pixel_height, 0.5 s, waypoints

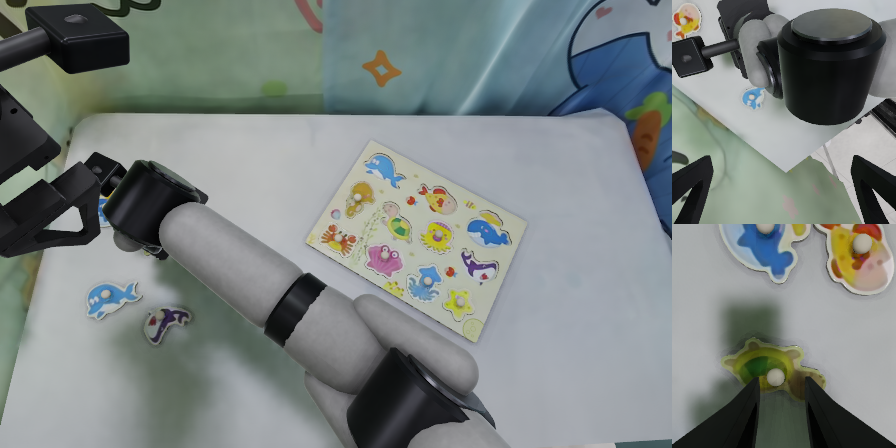R -220 569 222, -35 92 18, 45 0 89, 28. L -203 291 137, 3 100 -1, 75 -3 -66, 89. Camera 607, 6 93 38, 100 -6 0

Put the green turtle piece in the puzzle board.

R165233018501502501501
